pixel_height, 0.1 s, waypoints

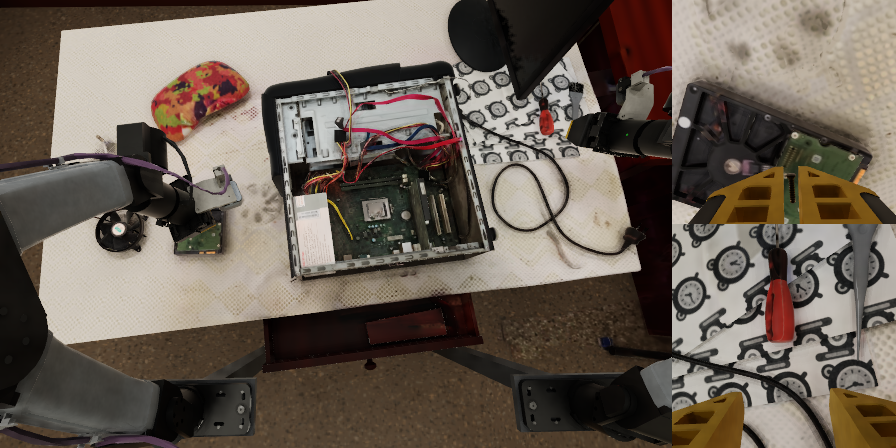R 499 609 340, -13 83 54, 98 20 -8, 39. L -249 634 170, 16 98 8, 43 0 -90, 3. Camera 706, 0 97 24, 100 0 0

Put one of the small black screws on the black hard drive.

R583133097500501500501 L204225061496502504497
